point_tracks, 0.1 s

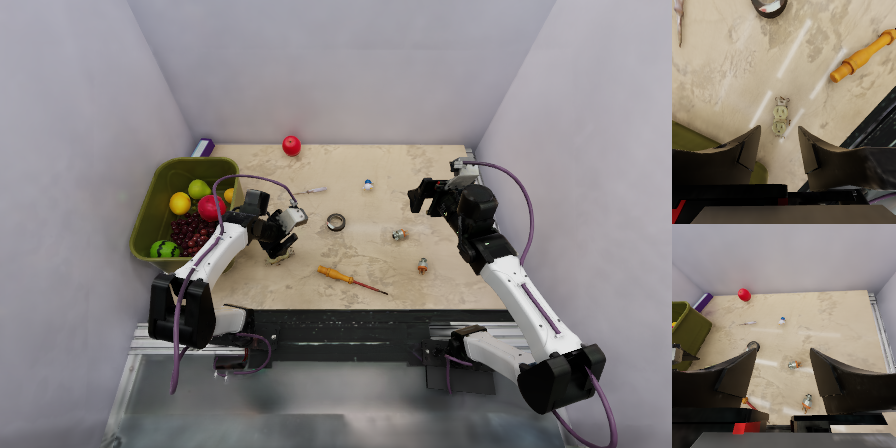R 240 -85 821, -24 -67 70, 96 -6 27, 86. L -174 62 958, 41 17 90, 53 75 -39, 55. Camera 953, 1 -52 -86
0: (448.7, 222.1, 0.737)
1: (408.5, 192.6, 0.807)
2: (443.5, 191.5, 0.836)
10: (255.1, 238.9, 0.851)
11: (285.7, 253.4, 0.944)
12: (274.6, 234.7, 0.973)

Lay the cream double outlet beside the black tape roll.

10: (255.0, 241.0, 0.863)
11: (285.2, 257.9, 0.950)
12: (275.9, 239.1, 0.983)
